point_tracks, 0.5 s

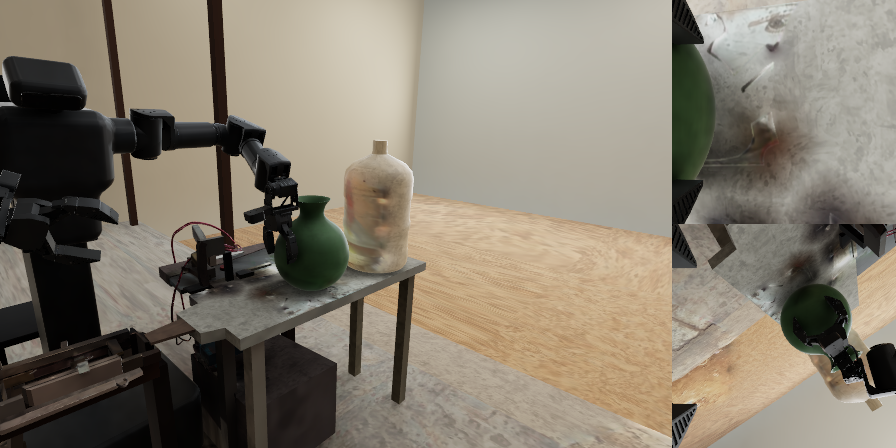R -450 33 797, 74 22 64, 59 -68 -44, 108. L -176 125 1249, 4 95 32, -65 -22 73, 108. Camera 571, 2 -96 -27
0: (47.2, 227.1, 0.720)
1: (107.7, 259.5, 0.825)
2: (128.7, 218.6, 0.769)
10: (278.3, 227.8, 1.210)
11: (271.1, 257.2, 1.295)
12: (292.8, 268.8, 1.202)

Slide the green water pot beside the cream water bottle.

0: (47.2, 227.2, 0.720)
1: (107.8, 259.6, 0.825)
2: (128.7, 218.8, 0.769)
10: (273.3, 225.8, 1.196)
11: (266.4, 255.7, 1.280)
12: (288.2, 267.2, 1.188)
